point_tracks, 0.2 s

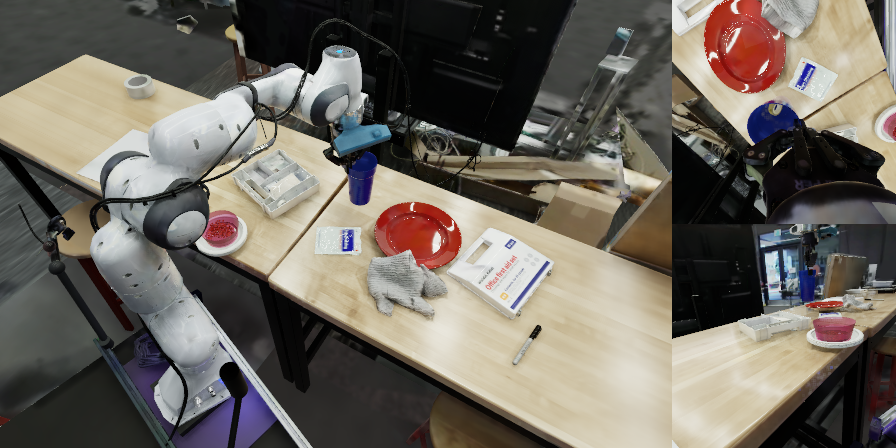R 34 -154 1112, 8 62 78, -93 33 -18, 5. Camera 959, 0 -65 -76
0: (345.7, 134.0, 1.019)
1: (352.3, 167.0, 1.115)
2: (343.9, 169.8, 1.110)

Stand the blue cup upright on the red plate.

0: (363.5, 137.6, 1.012)
1: (367.2, 172.0, 1.105)
2: (360.3, 173.5, 1.103)
